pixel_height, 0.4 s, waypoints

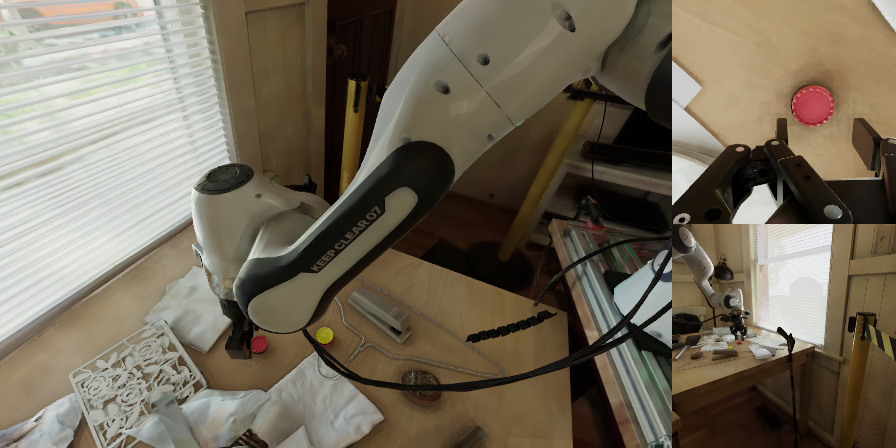R -136 549 324, -4 100 0, -3 0 -100, 52. Camera 580, 2 64 77, 100 -4 0

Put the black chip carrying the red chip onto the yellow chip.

R259343013500501494501
